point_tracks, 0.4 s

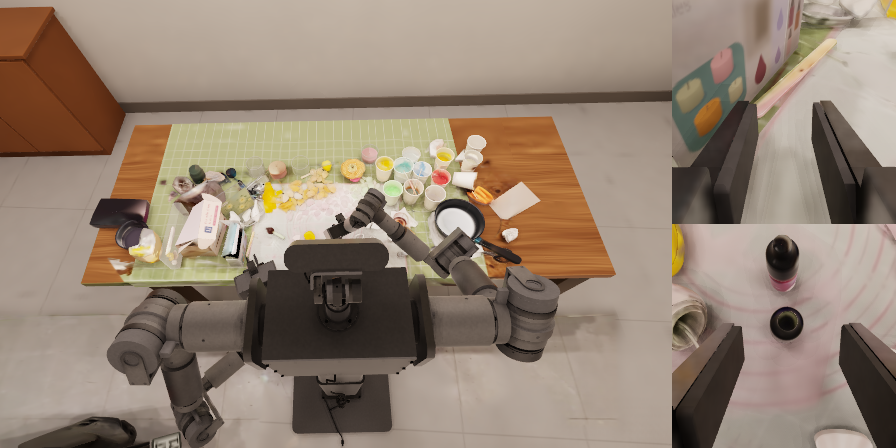R 20 26 1299, -16 14 98, 88 -42 21, 36. L -316 132 1330, -37 -57 74, 90 -41 13, 21. Camera 1255, -2 -47 -88
0: (347.8, 226.8, 1.182)
1: (334.6, 234.3, 1.294)
2: (348.1, 227.9, 1.305)
10: (258.3, 281.2, 1.241)
11: (256.7, 256.9, 1.332)
12: (246.6, 261.5, 1.327)

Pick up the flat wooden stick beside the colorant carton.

0: (347.8, 226.9, 1.182)
1: (334.6, 234.4, 1.294)
2: (348.1, 227.9, 1.305)
10: (260.9, 275.9, 1.252)
11: (257.2, 252.6, 1.342)
12: (247.4, 257.9, 1.336)
